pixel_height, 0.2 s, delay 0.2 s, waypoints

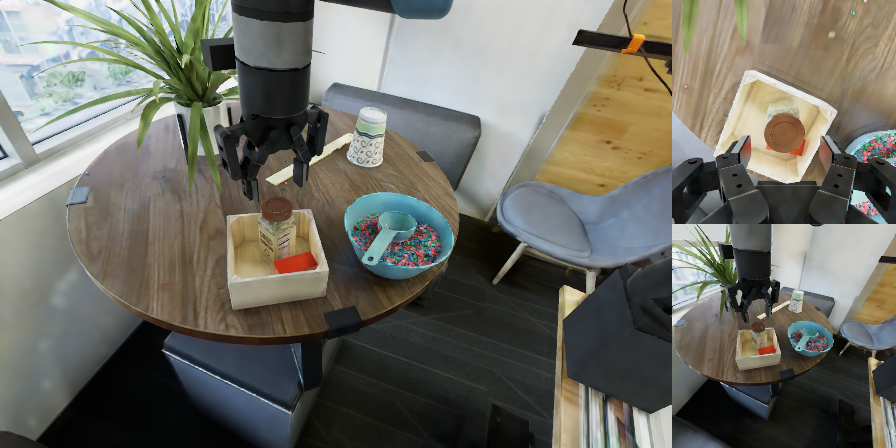R -50 258 355, 1 100 0, 79 0 62, 62. Camera 403, 7 67 74, 99 -11 0

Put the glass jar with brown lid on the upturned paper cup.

R277214093500488500500
